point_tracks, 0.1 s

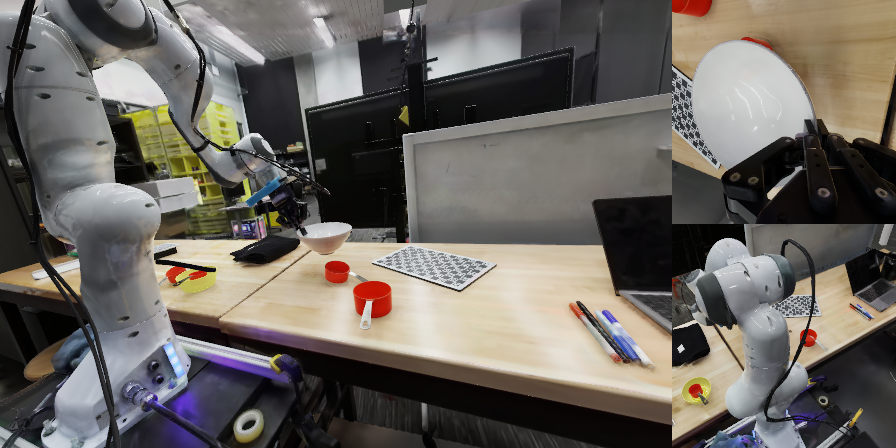R -110 28 879, 49 87 2, -77 42 48, 6. Camera 337, -13 -97 -23
0: (284.5, 200.4, 0.876)
1: (305.4, 230.8, 0.872)
2: (299.7, 234.0, 0.885)

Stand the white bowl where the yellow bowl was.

0: (255.3, 205.2, 0.814)
1: (276.1, 238.6, 0.805)
2: (272.3, 241.1, 0.816)
